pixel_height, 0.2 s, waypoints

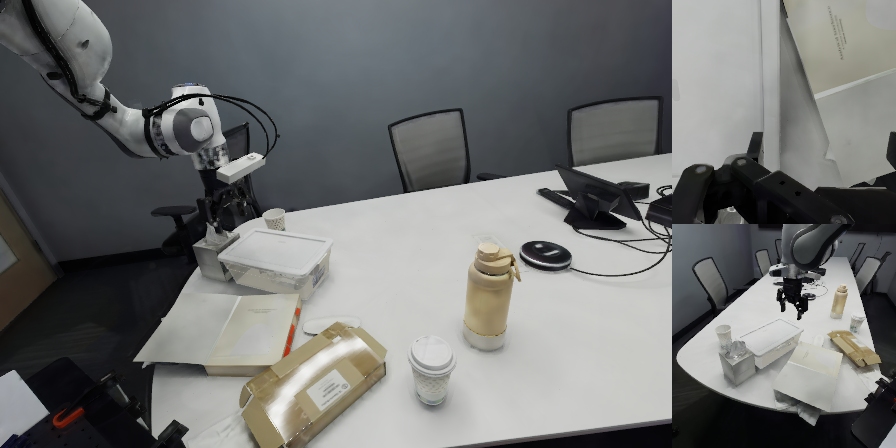R -322 380 769, 1 100 0, -43 1 -90, 88. Camera 653, -6 47 88, 99 12 0

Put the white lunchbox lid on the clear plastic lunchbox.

R233225271500500500500
